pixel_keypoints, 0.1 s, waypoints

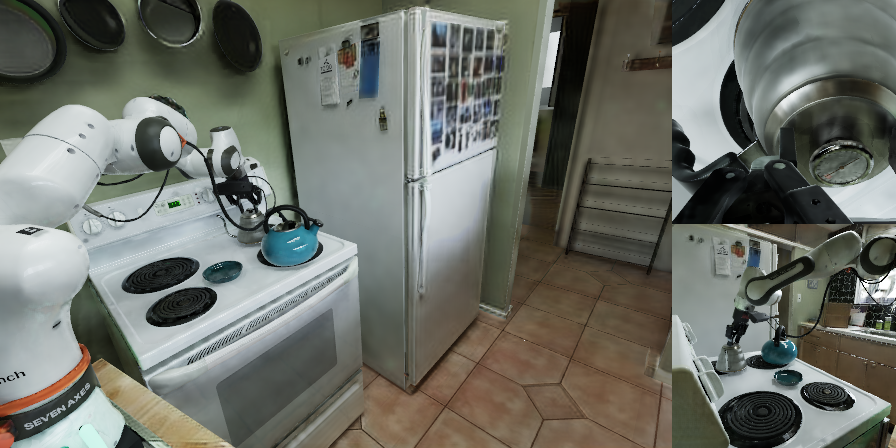R -342 -55 1305, 11 75 65, -99 3 13, 55. Camera 545, -8 -92 -37

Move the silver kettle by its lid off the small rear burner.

R406443507422480508407481507
